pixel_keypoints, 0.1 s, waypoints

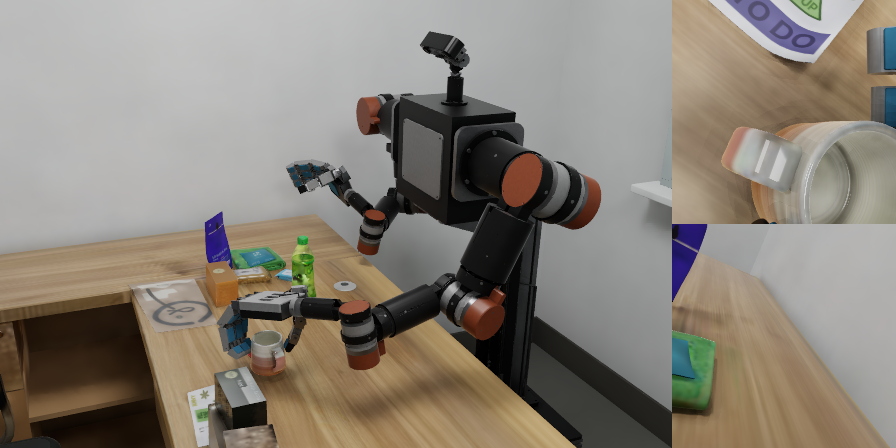R -117 -118 2360, -87 46 -17, 23 8 -97, 141, tips -102 -34 149, -164 -200 127, -134 -218 125, -105 -236 123. L -152 285 1672, 1 98 21, -100 1 0, 60, tips -101 55 141, -116 143 143, -79 142 138, -49 151 132. Camera 914, 0 -94 -34

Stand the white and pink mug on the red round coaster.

R496422500460445502469448498i500500500m499499499r500500500 L430594495415666498446670492t500500500i500500500m500500500r500500500
